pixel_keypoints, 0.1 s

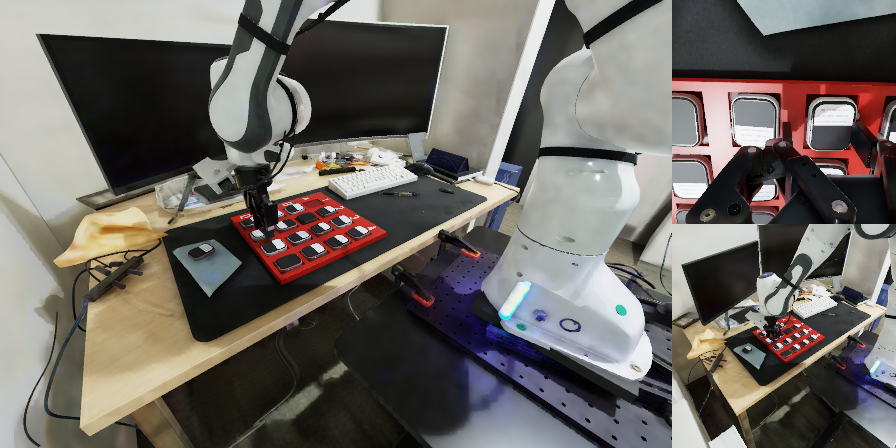R -172 13 626, 2 86 51, -61 -40 69, 56. Camera 368, 1 -86 -52

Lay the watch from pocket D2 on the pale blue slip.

R418441512433522508418500514
